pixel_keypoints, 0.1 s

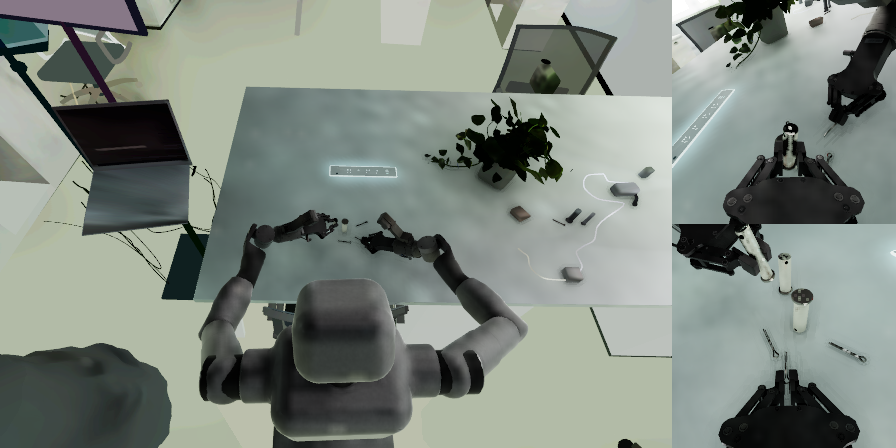R 101 60 1301, -77 -10 63, 50 -71 50, 5. L -4 -4 1262, 89 -18 42, 30 93 -22, 13. Camera 1151, 3 -55 -83

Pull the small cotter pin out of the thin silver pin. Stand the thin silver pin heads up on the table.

R561531508533527510534522506 L472502483504496483503488478
